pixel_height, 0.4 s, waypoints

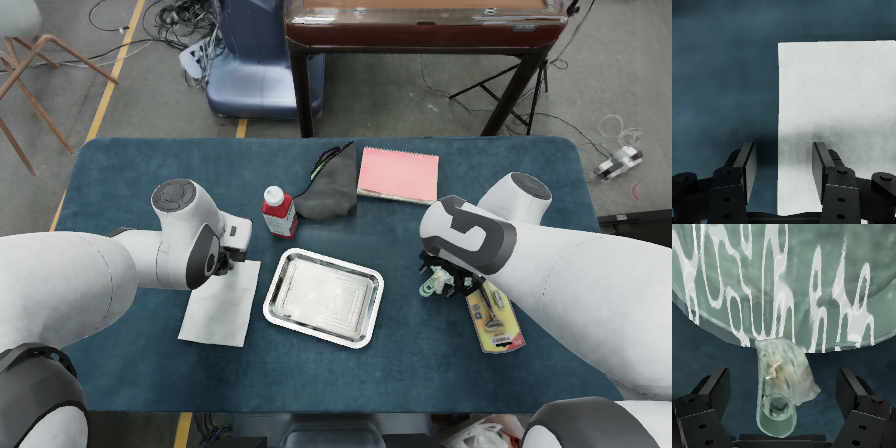R 234 803 200, -23 95 -23, 72 0 -69, 66. L -257 837 266, 0 100 0, -11 0 -99, 36. Camera 860, 0 92 39, 100 0 0

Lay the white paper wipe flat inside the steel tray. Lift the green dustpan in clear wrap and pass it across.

R436279046501499499496 L230257023500500500464
